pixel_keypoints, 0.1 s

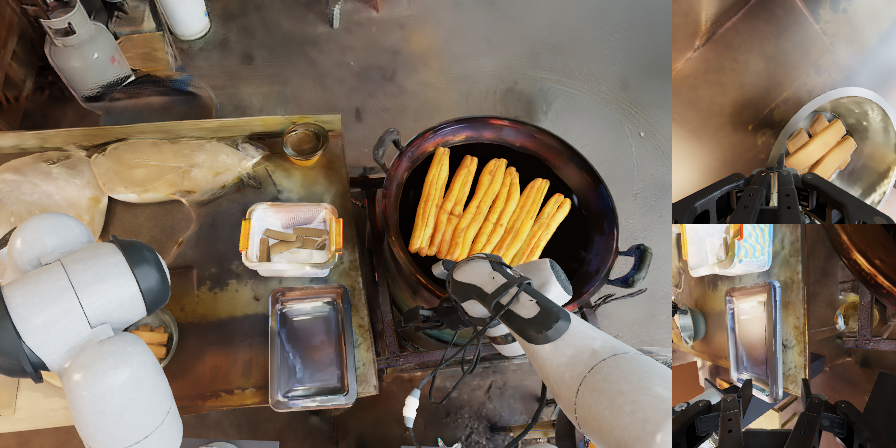R 162 227 978, -62 39 68, 78 24 57, 56. L -534 243 1115, 30 62 73, 75 32 -58, 5. Camera 1148, 0 -45 -89

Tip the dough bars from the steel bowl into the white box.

R615632500561649502583655498 L253594467289632472286628468
